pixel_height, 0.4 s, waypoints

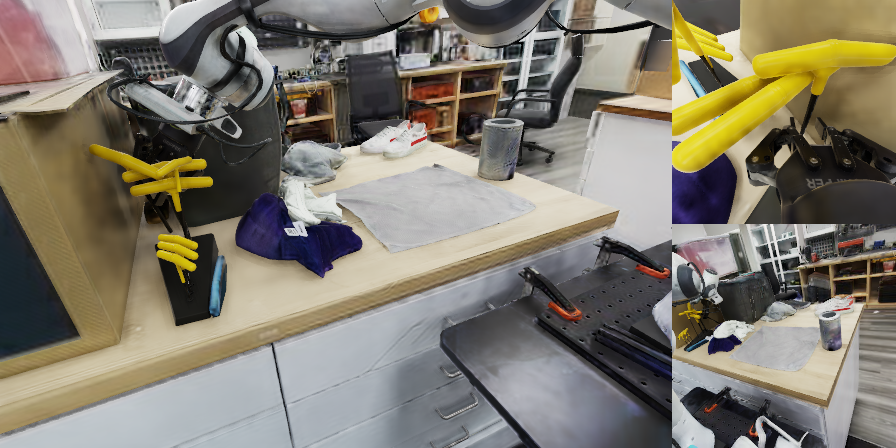R -367 238 610, -55 77 -33, -83 -46 33, 42. Camera 374, -3 47 88, 100 6 0

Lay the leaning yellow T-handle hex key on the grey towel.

R149192139500500500500
